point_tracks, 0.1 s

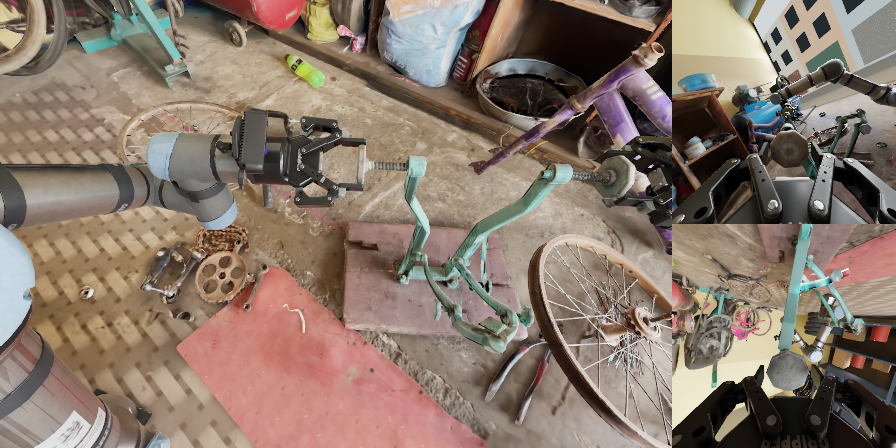R 415 -70 466, -100 -6 4, -7 91 -42, 76. L 39 -92 482, 100 5 -4, -6 99 -14, 69. Camera 751, -1 -57 -82
0: (697.1, 181.6, 0.461)
1: (603.9, 151.6, 0.486)
2: (623.4, 205.8, 0.446)
10: (284.6, 161.3, 0.487)
11: (360.0, 192.9, 0.476)
12: (362.8, 137.6, 0.488)

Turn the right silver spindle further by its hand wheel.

0: (697.1, 181.5, 0.461)
1: (604.1, 151.3, 0.485)
2: (623.0, 205.8, 0.446)
10: (284.7, 161.0, 0.487)
11: (360.7, 181.6, 0.473)
12: (362.1, 148.1, 0.492)
